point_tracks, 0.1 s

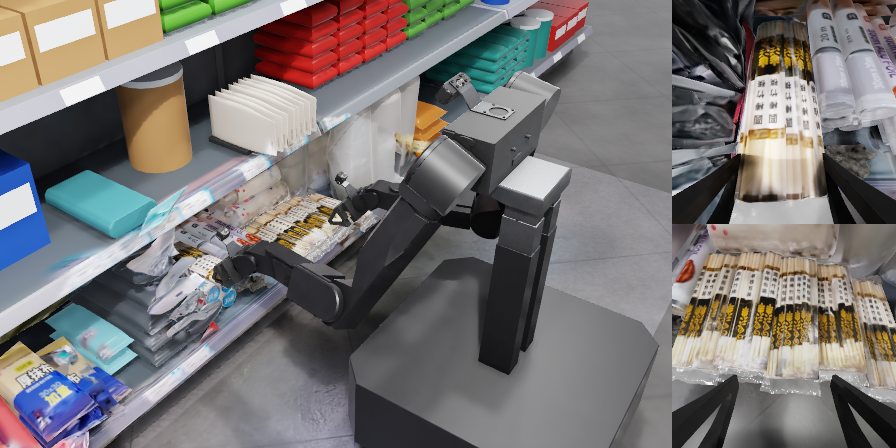R 9 -28 2122, -64 34 69, 51 -48 71, 80. L -292 125 1894, -61 28 74, 59 -46 66, 68. Base. Camera 1325, 0 -83 -56
0: (366.3, 199.8, 2.040)
1: (330.2, 222.6, 2.087)
2: (347.5, 206.8, 2.158)
10: (248.7, 260.6, 1.806)
11: (236.3, 263.3, 1.923)
12: (213.3, 280.2, 1.865)
base: (0.000, 0.000, 0.000)

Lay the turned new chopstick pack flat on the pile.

0: (372.8, 195.5, 2.031)
1: (336.1, 221.5, 2.059)
2: (347.2, 204.1, 2.138)
10: (263.8, 262.2, 1.779)
11: (246.3, 267.1, 1.886)
12: (233.4, 275.6, 1.857)
